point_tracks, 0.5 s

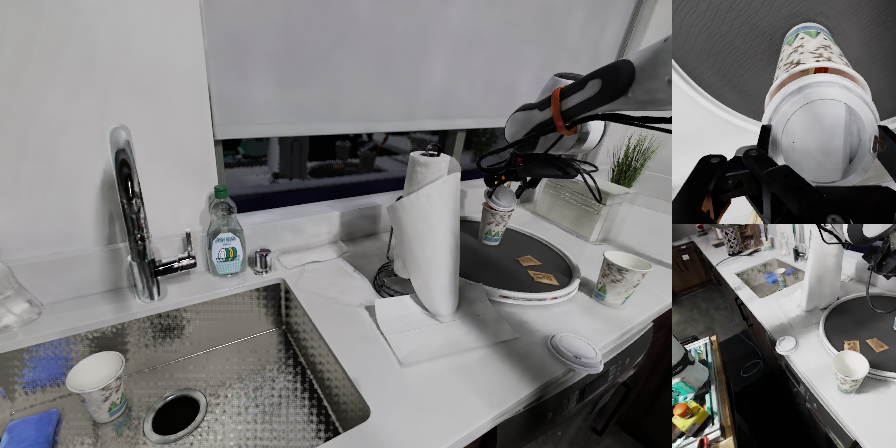R 479 -81 936, -5 67 74, -100 -4 -3, 76. Camera 468, 5 -90 -42
0: (522.2, 162.0, 0.848)
1: (518.9, 196.6, 0.938)
2: (486.1, 195.2, 0.935)

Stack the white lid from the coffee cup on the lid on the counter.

0: (545.4, 172.2, 0.748)
1: (542.4, 216.8, 0.817)
2: (506.8, 211.7, 0.828)
